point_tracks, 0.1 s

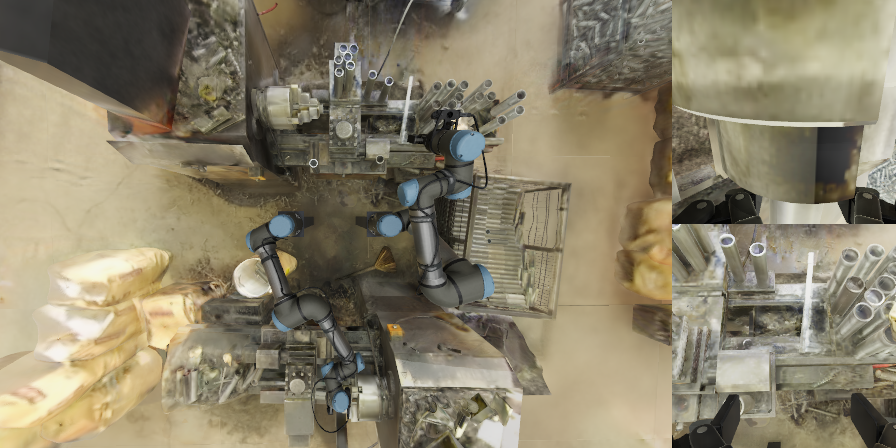R 352 -353 765, 2 -50 87, 100 2 -1, 87. L -45 1010 1107, -21 62 76, -2 77 -63, 58. Camera 2105, 1 4 -100
0: (435.4, 140.7, 0.661)
1: (409.2, 137.1, 0.766)
2: (435.7, 137.6, 0.765)
10: (332.2, 397.2, 1.016)
11: (328.0, 404.6, 1.083)
12: (328.6, 386.7, 1.132)

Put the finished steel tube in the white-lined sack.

10: (332.2, 397.1, 1.016)
11: (328.0, 404.2, 1.084)
12: (328.6, 387.1, 1.131)
